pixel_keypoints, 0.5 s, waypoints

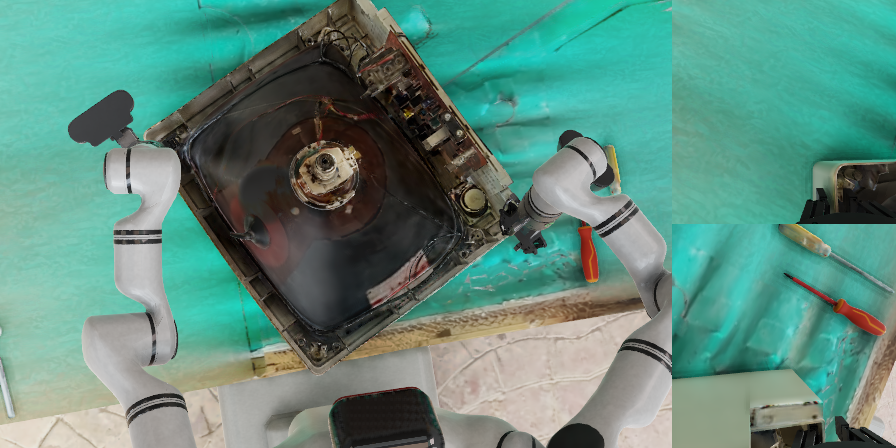R 293 23 1363, -2 28 96, 60 77 -21, 23. L -287 -116 1348, -12 -16 98, 82 -58 1, 22. Camera 1449, 8 -8 -99

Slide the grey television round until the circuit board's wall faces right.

R705505500682529499696555498 L331391495349366494331385496
